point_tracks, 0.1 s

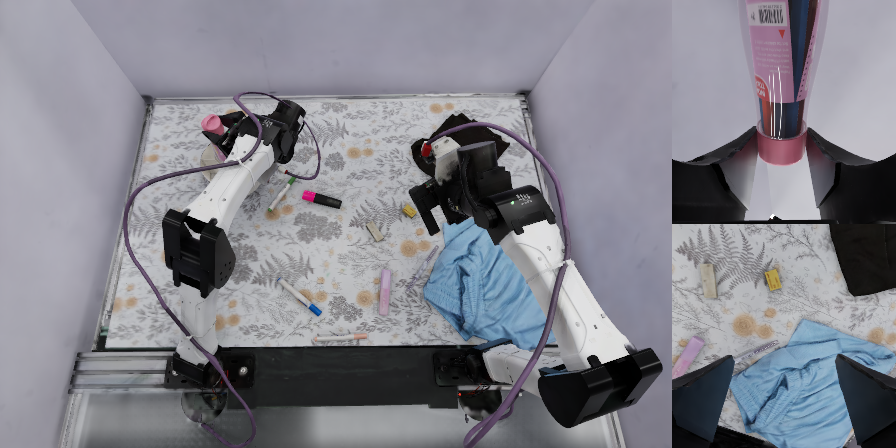R 227 -38 770, -18 -19 96, 86 -51 6, 93. L -268 -211 813, -78 -23 58, -49 81 -33, 42. Camera 896, -1 -37 -93
0: (475.2, 215.5, 0.654)
1: (421.3, 219.5, 0.767)
2: (466.4, 192.1, 0.773)
10: (250.3, 133.5, 0.744)
11: (206.9, 139.1, 0.803)
12: (223.6, 118.9, 0.824)

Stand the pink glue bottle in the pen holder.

0: (475.2, 215.6, 0.654)
1: (421.3, 219.5, 0.767)
2: (466.4, 192.1, 0.773)
10: (251.2, 136.7, 0.748)
11: (214.3, 134.8, 0.815)
12: (219.8, 128.1, 0.822)
